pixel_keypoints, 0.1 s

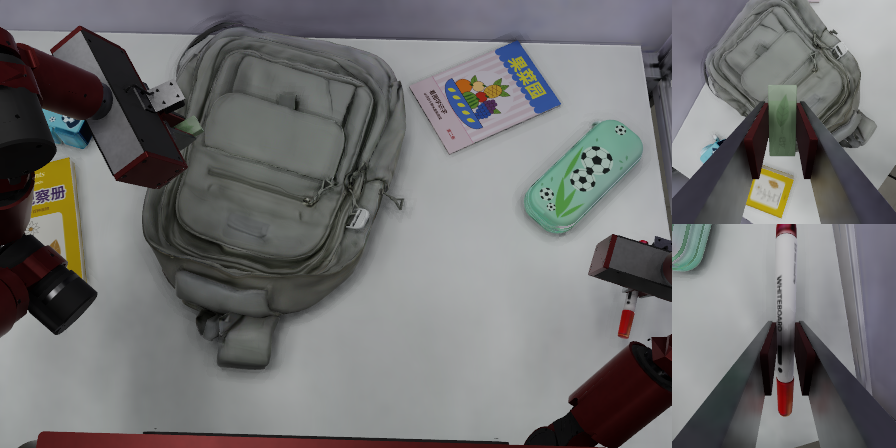R 412 85 924, 11 20 97, 94 31 -17, 14. L -188 -109 795, 31 7 95, 49 84 -23, 20. Camera 969, 0 -35 -94

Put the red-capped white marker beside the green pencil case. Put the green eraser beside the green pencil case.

R830575500788587500809597500 L279327500349380501336345499
